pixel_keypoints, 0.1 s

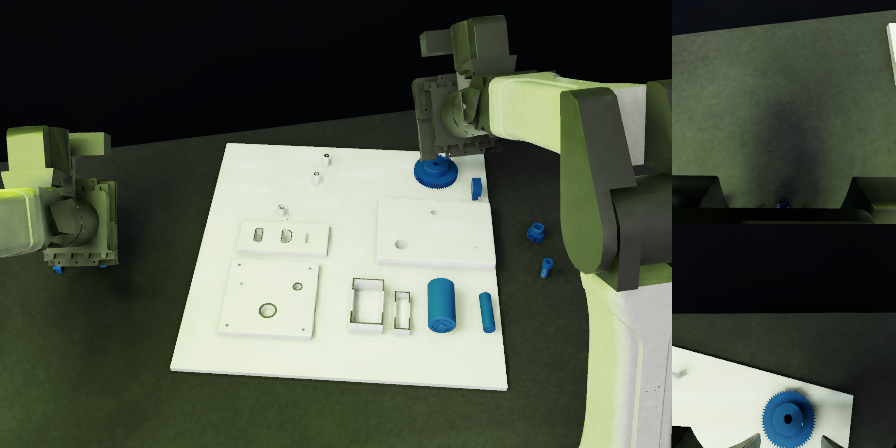R 149 -96 949, -12 -7 99, 99 -13 11, 53. L -299 43 894, -1 2 100, 100 -2 1, 31. Camera 717, 0 -66 -75

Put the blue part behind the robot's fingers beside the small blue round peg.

R632391520581403518629393517 L231556500288550500244552500
